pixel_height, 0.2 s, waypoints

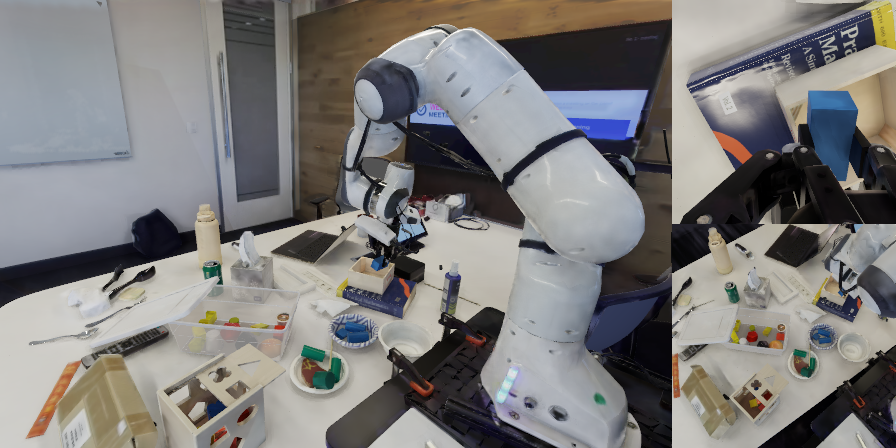R 166 483 1017, -8 97 21, -69 -21 70, 29. Camera 650, 1 33 94, 100 -3 0

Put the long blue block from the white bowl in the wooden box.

R375258155504482502471
